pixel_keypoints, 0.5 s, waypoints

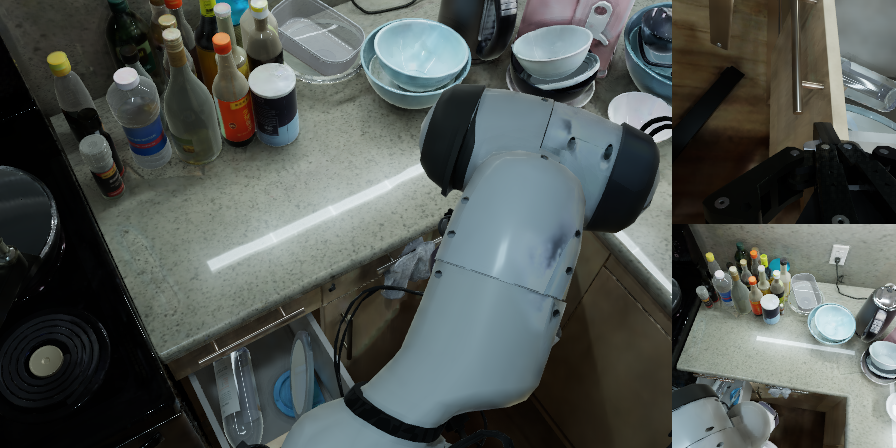R 89 309 1179, -65 52 56, -49 -84 22, 1. Camera 1030, 0 -55 -83

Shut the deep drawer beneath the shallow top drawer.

R602732511554775512549763511
